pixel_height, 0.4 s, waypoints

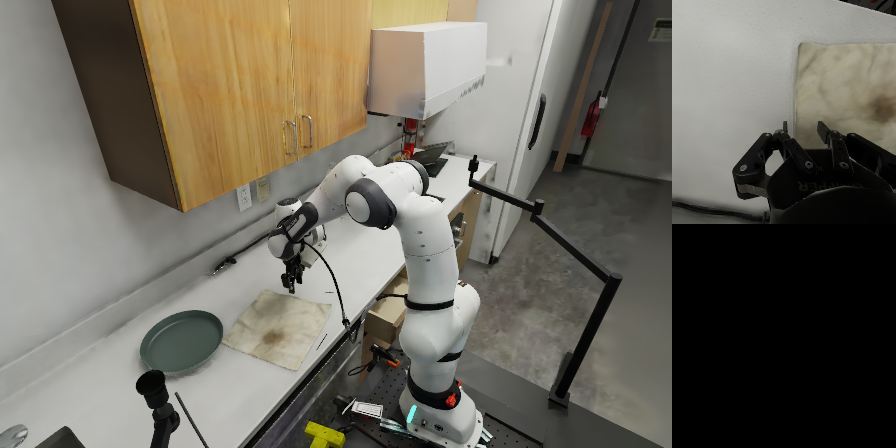R -145 887 1055, 2 100 -1, -38 0 -93, 55. Camera 1145, 0 51 86, 100 0 0

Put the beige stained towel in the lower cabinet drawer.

R295297206501500502499
